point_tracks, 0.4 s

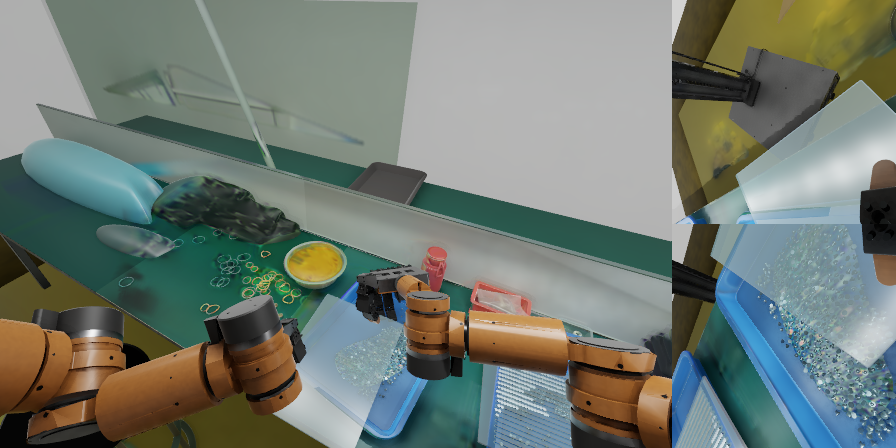R 117 255 867, -13 98 13, -54 4 -84, 26, tips -95 -80 143, -91 -107 147, -63 -119 144, -37 -91 42, -19 -109 34. L -140 350 737, 37 89 26, -85 21 48, 26, tips -96 78 145, -90 108 147, -62 118 143, -37 91 42, -19 109 35. Base. Camera 1553, 0 -81 -59
0: (385.6, 275.7, 0.851)
1: (382.7, 315.8, 0.886)
2: (375.3, 320.8, 0.848)
3: (-0.095, -0.080, 0.143)
4: (-0.091, -0.107, 0.147)
5: (-0.063, -0.119, 0.144)
6: (-0.037, -0.091, 0.042)
7: (-0.019, -0.109, 0.034)
10: (252.5, 334.3, 0.705)
11: (267.5, 376.0, 0.748)
12: (282.9, 376.4, 0.725)
13: (-0.096, 0.078, 0.145)
14: (-0.090, 0.108, 0.147)
15: (-0.062, 0.118, 0.143)
16: (-0.037, 0.091, 0.042)
17: (-0.019, 0.109, 0.035)
base: (0.000, 0.000, 0.000)

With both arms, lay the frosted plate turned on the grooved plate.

0: (385.6, 275.9, 0.851)
1: (381.6, 316.8, 0.880)
2: (376.4, 320.3, 0.853)
3: (-0.097, -0.083, 0.139)
4: (-0.088, -0.103, 0.145)
5: (-0.062, -0.116, 0.141)
6: (-0.038, -0.091, 0.042)
10: (253.1, 334.1, 0.706)
11: (270.3, 375.9, 0.745)
12: (281.2, 376.2, 0.729)
13: (-0.098, 0.083, 0.140)
14: (-0.087, 0.104, 0.146)
15: (-0.060, 0.114, 0.140)
17: (-0.019, 0.109, 0.034)
